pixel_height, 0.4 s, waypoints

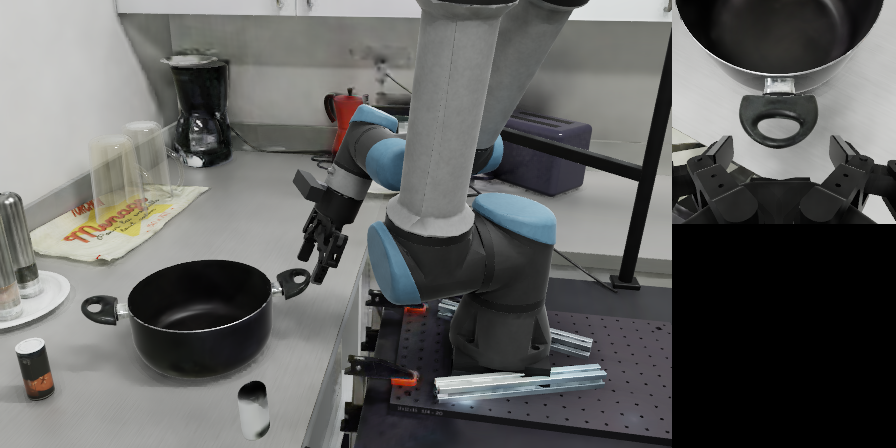R -47 503 957, -40 91 -12, -29 0 96, 85. Camera 622, 0 40 92, 100 0 0

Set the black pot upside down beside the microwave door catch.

R304284090500500500501
